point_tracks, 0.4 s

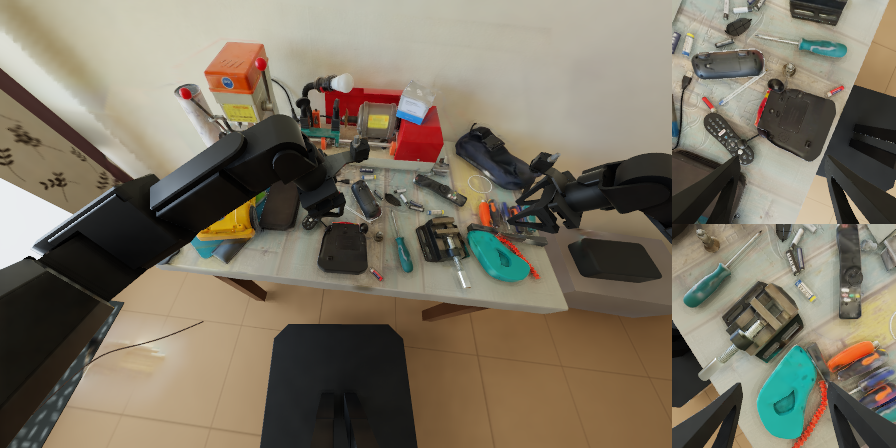R 407 -29 476, -34 22 91, 62 -68 39, 63. L -6 -50 441, 39 34 85, 29 84 -47, 66. Base. Camera 594, 1 -49 -87
0: (597.1, 192.1, 0.366)
1: (513.0, 223.9, 0.459)
2: (523.6, 199.3, 0.492)
10: (302.8, 166.7, 0.339)
11: (339.4, 216.9, 0.421)
12: (327.7, 184.4, 0.461)
base: (0.000, 0.000, 0.000)

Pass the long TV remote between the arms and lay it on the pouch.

0: (597.0, 192.2, 0.366)
1: (512.9, 224.1, 0.459)
2: (523.7, 199.2, 0.492)
10: (302.7, 166.8, 0.339)
11: (339.5, 217.0, 0.421)
12: (327.7, 184.3, 0.462)
base: (0.020, 0.002, 0.004)
